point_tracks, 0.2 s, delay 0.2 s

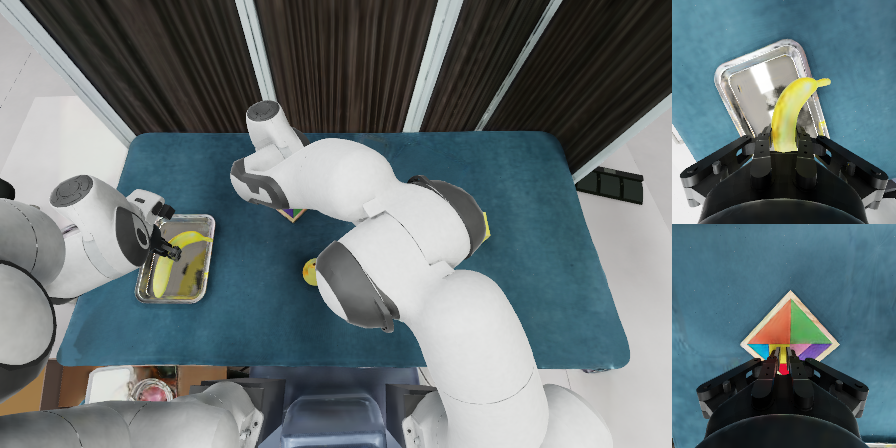R -146 -98 969, 1 41 91, 8 91 -41, 10. L -428 76 832, 1 40 92, 94 30 -15, 31. Camera 869, -1 -41 -91
0: (280.0, 167.8, 0.860)
1: (286.7, 186.5, 0.975)
2: (286.9, 195.4, 0.963)
10: (142.1, 236.6, 0.722)
11: (177.0, 257.0, 0.828)
12: (159.6, 250.6, 0.836)

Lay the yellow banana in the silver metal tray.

0: (280.0, 168.7, 0.863)
1: (286.5, 187.2, 0.979)
2: (286.8, 196.1, 0.966)
10: (131.4, 231.0, 0.740)
11: (161.9, 249.0, 0.849)
12: (154.3, 248.9, 0.850)
